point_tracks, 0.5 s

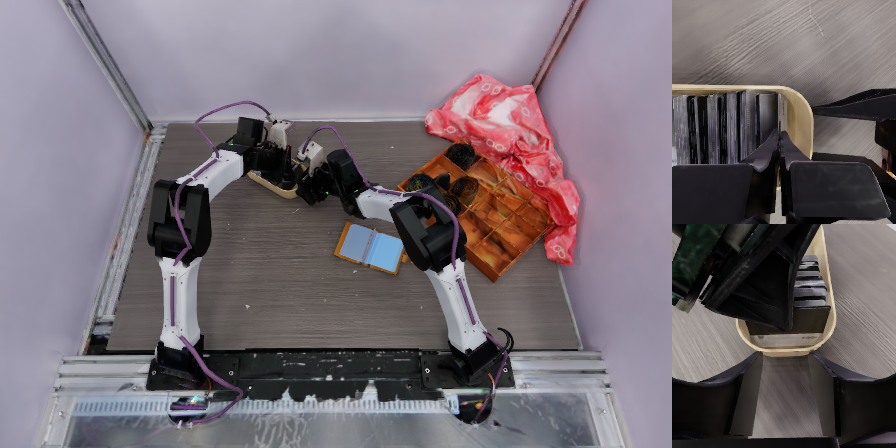R -87 -107 1121, -75 -25 61, 57 -72 40, 50. L -122 -130 1133, 60 -3 80, 77 30 -56, 2. Camera 966, -2 -49 -87
0: (337.0, 194.0, 1.048)
1: (296.4, 193.8, 1.107)
2: (311.7, 176.4, 1.135)
10: (259.9, 174.0, 1.037)
11: (294.9, 178.0, 1.127)
12: (289.4, 176.2, 1.139)

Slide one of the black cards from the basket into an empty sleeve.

10: (253.2, 167.2, 1.033)
11: (291.6, 172.4, 1.115)
12: (286.9, 171.4, 1.128)
